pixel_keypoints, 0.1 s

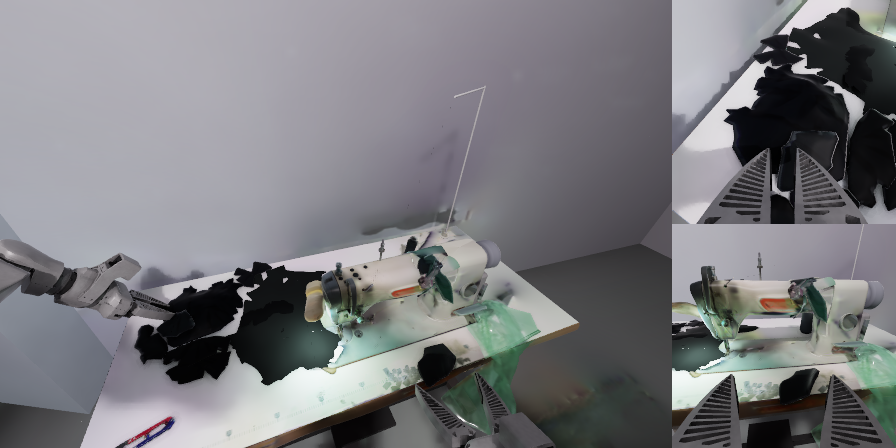R 225 321 539, -17 -21 96, 98 -10 15, 118. L -477 244 757, 38 50 78, 71 38 -59, 31. Base. Camera 667, 0 -84 -54

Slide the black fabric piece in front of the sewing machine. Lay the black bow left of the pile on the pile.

R656830500579751499644731501 L288612501334638504329624497 B500500500
